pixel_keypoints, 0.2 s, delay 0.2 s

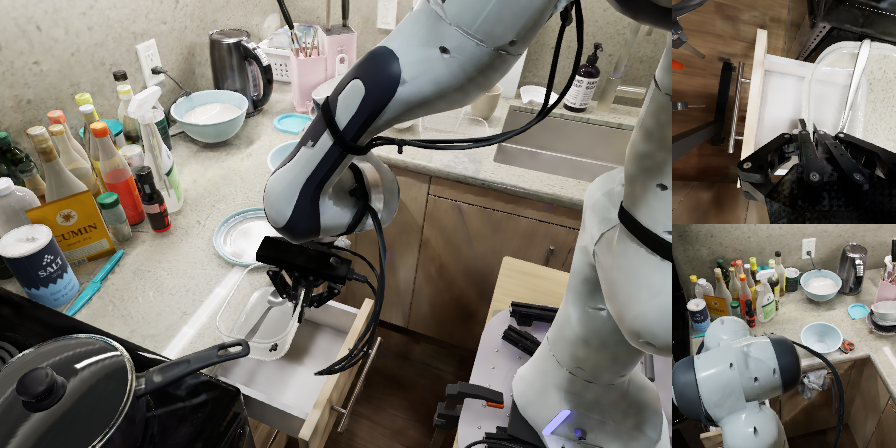R -65 157 782, -18 88 44, -96 -25 10, 7. Camera 674, 0 -76 -65

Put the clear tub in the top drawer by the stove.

R496593528491677528481671531
